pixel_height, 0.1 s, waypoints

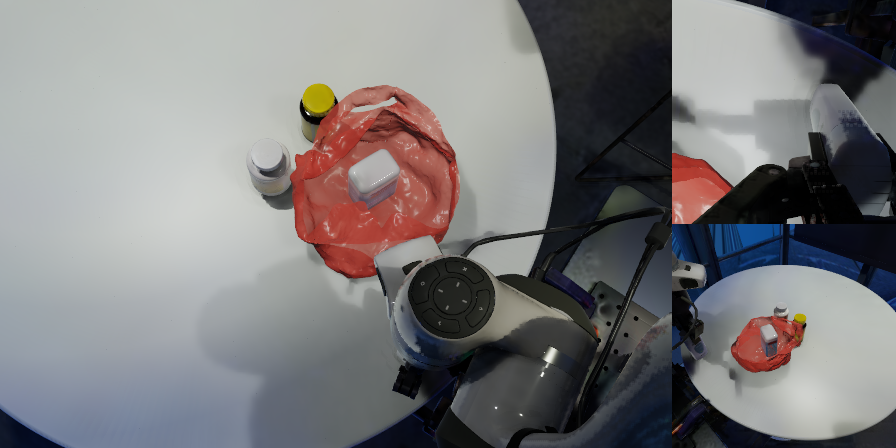R 98 1097 134, 0 100 0, -39 0 -92, 30. Camera 1184, 0 97 25, 100 0 0

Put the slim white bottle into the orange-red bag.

R421347088500500500470
